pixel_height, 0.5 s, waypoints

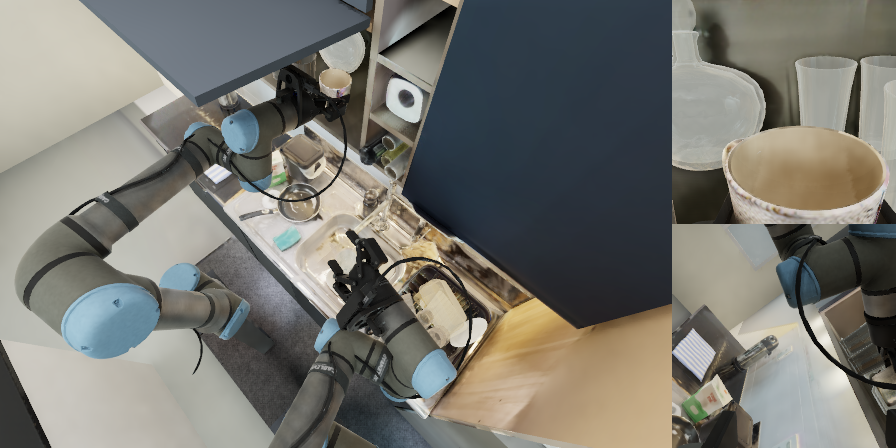R 8 635 284, -52 12 84, 42 -82 38, 88. L 0 556 677, 64 26 73, 75 0 -66, 74. Camera 1300, 0 88 47, 100 0 0

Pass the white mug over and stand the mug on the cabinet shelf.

R340247664500500501500 L336098722500500500460
